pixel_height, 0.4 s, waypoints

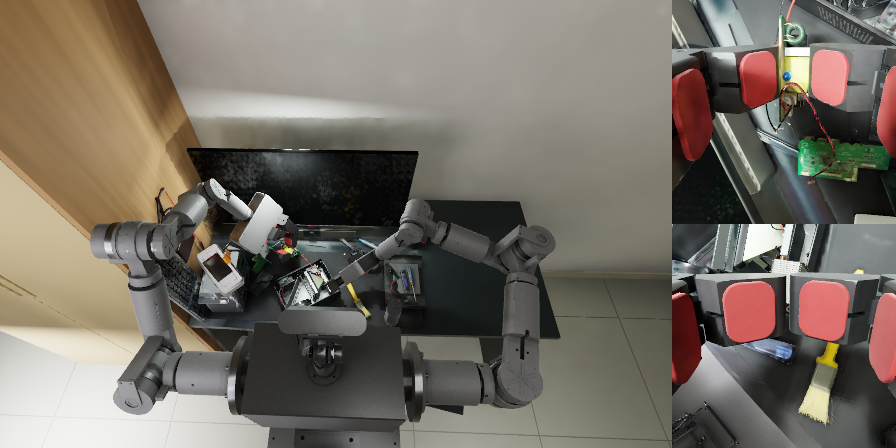R -16 1219 564, -43 90 10, 72 28 63, 0. L -195 1196 693, 34 93 12, -51 28 -81, 3. Camera 1320, -2 83 56, 100 2 0

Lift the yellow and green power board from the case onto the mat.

R338283098493521500500 L293251071501485499497
